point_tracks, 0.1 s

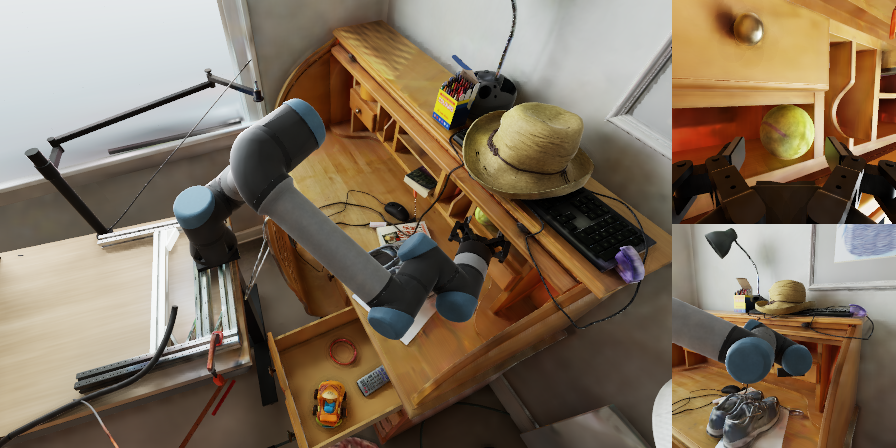R 386 6 871, 50 -57 65, -86 -40 31, 72. Camera 1139, 0 -63 -78
0: (473.7, 255.5, 0.792)
1: (502.4, 233.5, 0.856)
2: (466.9, 219.5, 0.885)

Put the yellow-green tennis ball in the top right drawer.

0: (473.0, 255.6, 0.794)
1: (501.8, 233.7, 0.858)
2: (466.4, 219.7, 0.887)
